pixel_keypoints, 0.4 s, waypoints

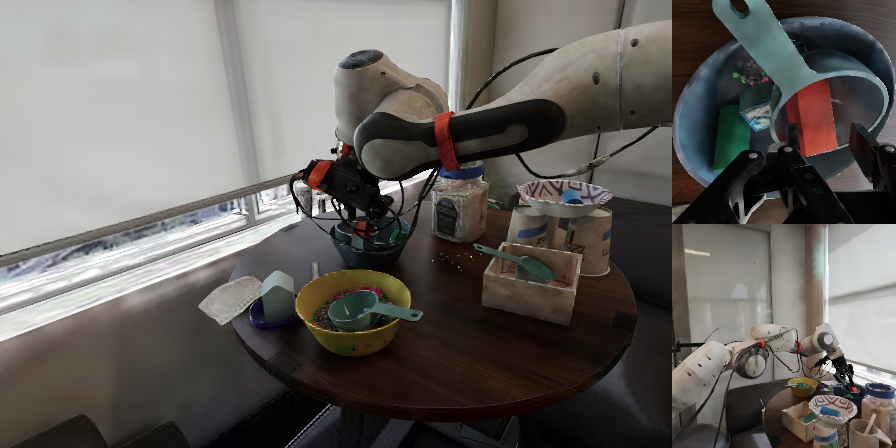R 53 -6 831, 6 70 71, -78 -41 47, 43. Camera 401, -7 -92 -38

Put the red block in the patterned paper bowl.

R523448517538523511512504515
